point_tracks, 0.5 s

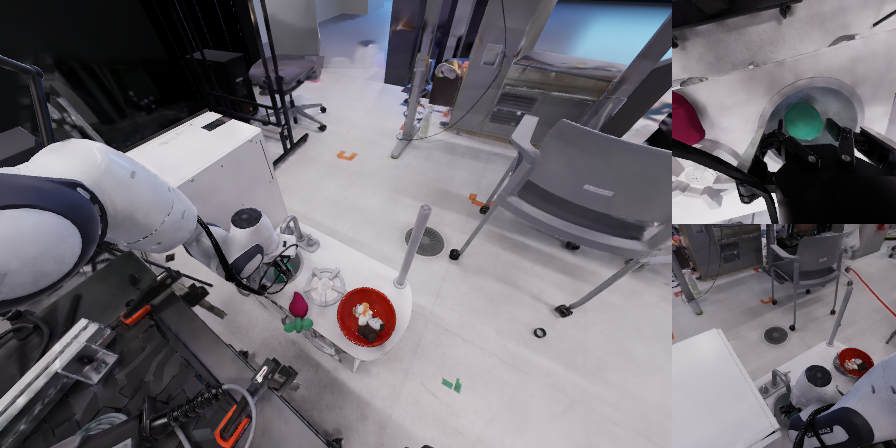R -195 164 833, 4 53 85, -70 -59 40, 75. Camera 719, -5 -63 -77
0: (272.5, 255.8, 0.731)
1: (290.0, 278.6, 0.814)
2: (273.8, 260.9, 0.852)

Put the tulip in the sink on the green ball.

0: (269.8, 250.8, 0.634)
1: (279.8, 277.5, 0.723)
2: (272.2, 250.2, 0.760)
